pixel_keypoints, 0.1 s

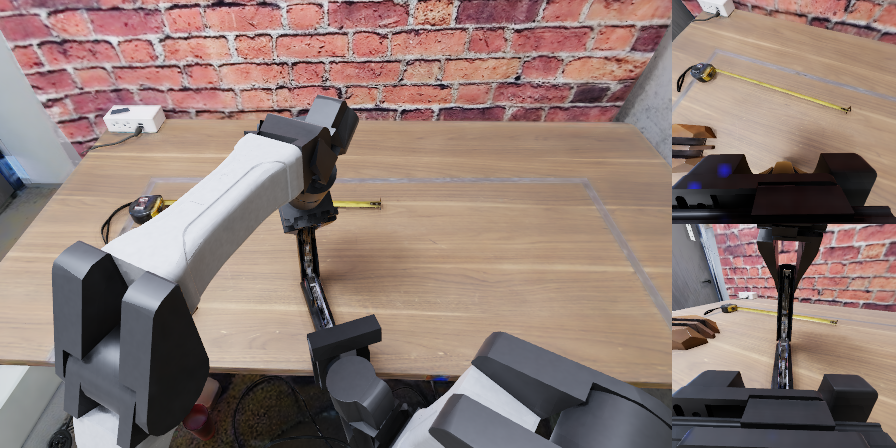R -10 194 665, -30 -51 80, 95 -23 20, 34. L -53 8 658, -19 15 97, 95 -22 22, 27. Camera 624, -2 -69 -72

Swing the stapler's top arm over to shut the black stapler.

R518767503490675508502670497 L486510455492531460467539465
